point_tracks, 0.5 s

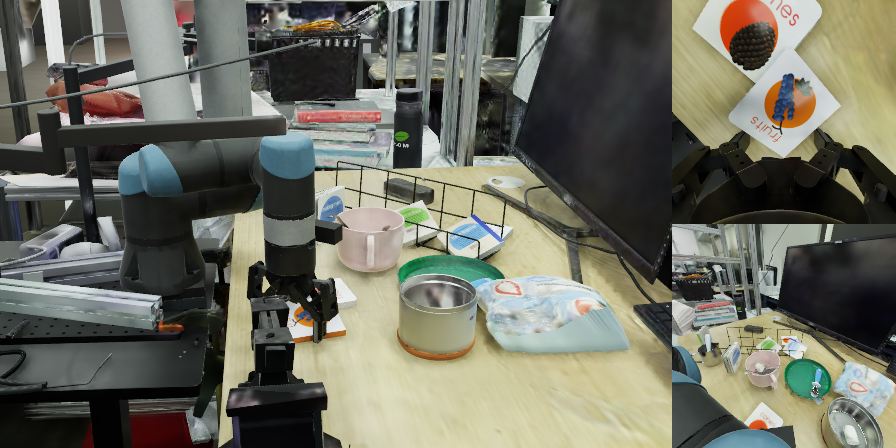R -66 162 1147, 0 93 37, 87 18 -45, 85. Camera 586, 0 -93 -37
0: (290.5, 258.4, 1.103)
1: (264.1, 321.9, 1.171)
2: (322.2, 338.4, 1.124)

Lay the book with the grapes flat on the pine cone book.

0: (299.5, 248.3, 1.137)
1: (272.5, 311.0, 1.204)
2: (330.6, 325.5, 1.160)
